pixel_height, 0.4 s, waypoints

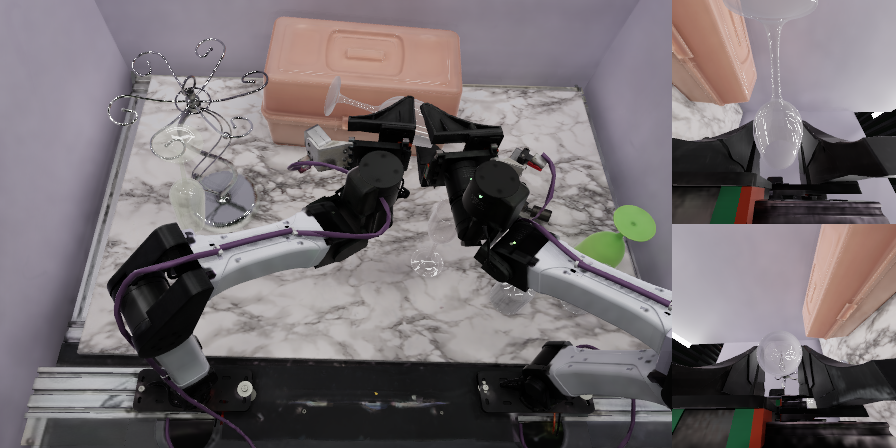R 167 606 516, -9 1 100, 2 100 0, 67. L 123 606 531, 8 -1 100, -1 -100 -1, 69. Camera 936, 3 87 49, 100 -3 0

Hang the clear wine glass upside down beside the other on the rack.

R429126331500500500524 L400118330500500500459
